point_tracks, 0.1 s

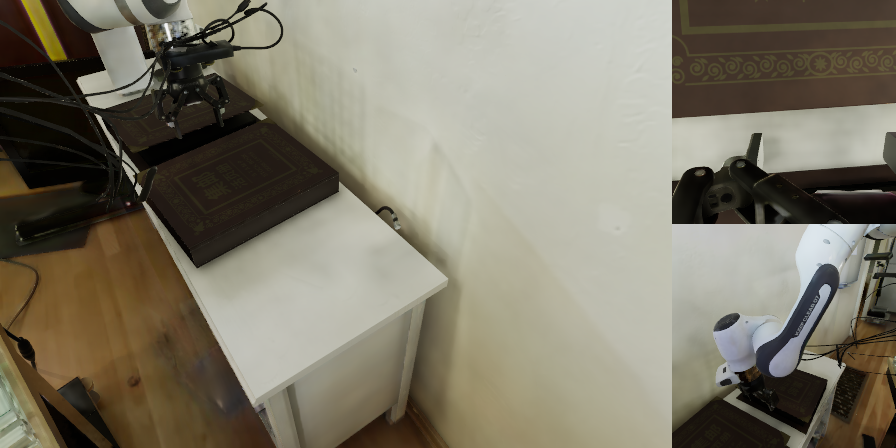R -289 -196 931, 13 87 48, -81 37 -45, 88. Camera 570, -3 -72 -69
0: (184.3, 74.5, 0.874)
1: (224.3, 125.6, 0.956)
2: (176.1, 139.6, 0.907)

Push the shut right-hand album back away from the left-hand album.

0: (184.4, 75.4, 0.875)
1: (224.4, 126.1, 0.958)
2: (176.7, 140.4, 0.909)
